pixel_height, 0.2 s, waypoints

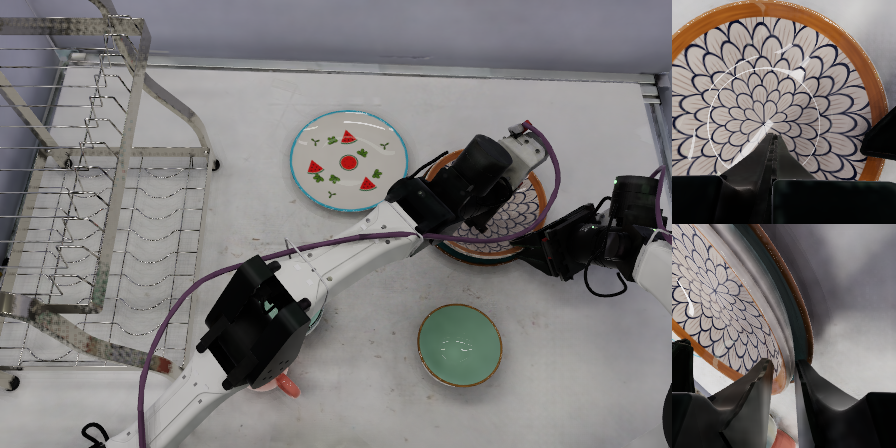R 305 854 373, -32 82 47, 38 57 -73, 18. L 249 821 438, 63 59 50, 63 0 -78, 0. Camera 908, 1 90 43, 100 -1 0

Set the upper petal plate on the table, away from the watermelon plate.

R523247054501500502502 L489201084500499500500
